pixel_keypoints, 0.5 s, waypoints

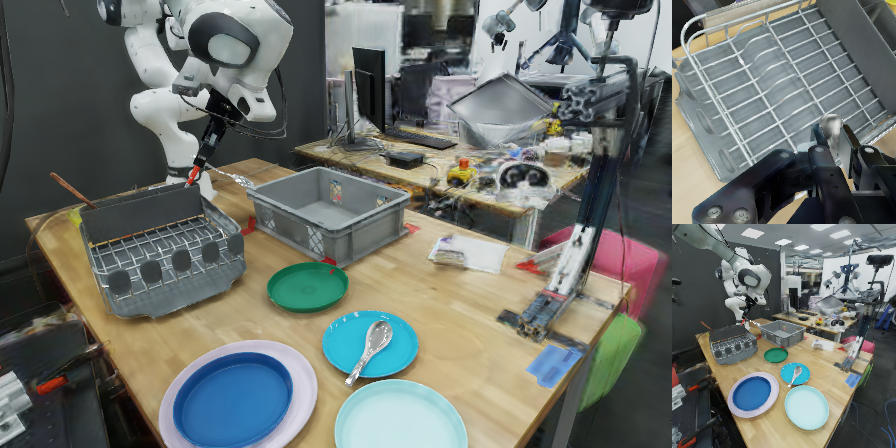R -287 -139 869, -55 65 52, -6 -65 76, 16. Camera 540, -5 -90 -43

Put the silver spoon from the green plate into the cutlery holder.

R329345596302379611308374595
